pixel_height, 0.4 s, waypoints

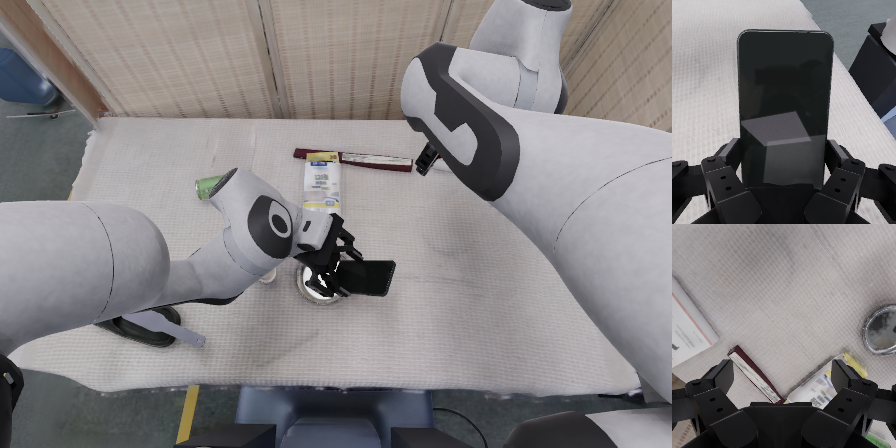R 183 592 401, -11 99 3, -69 -6 -72, 85. L 18 736 207, 64 73 -26, -34 -4 -94, 72. Camera 861, -2 92 40, 100 2 0

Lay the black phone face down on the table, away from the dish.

R411170305522505557499 L333246184451481453460
